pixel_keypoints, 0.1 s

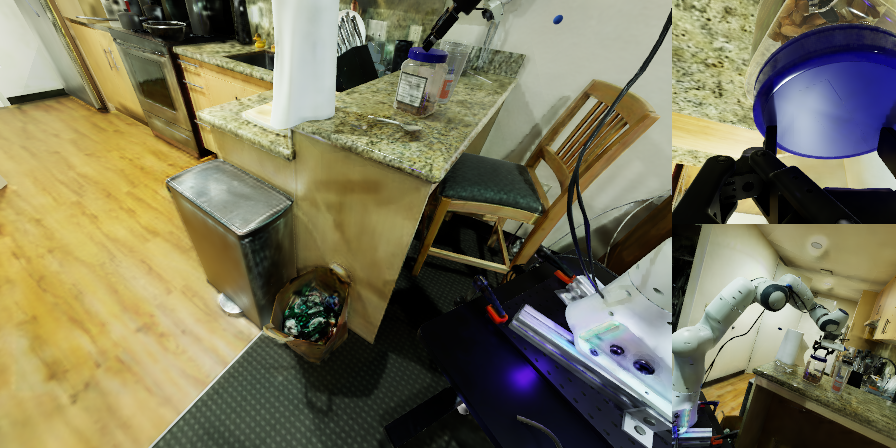R 263 -522 792, -57 52 64, -23 65 -73, 74. Camera 310, 7 -74 -67

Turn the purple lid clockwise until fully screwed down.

R624177483593238493587244507
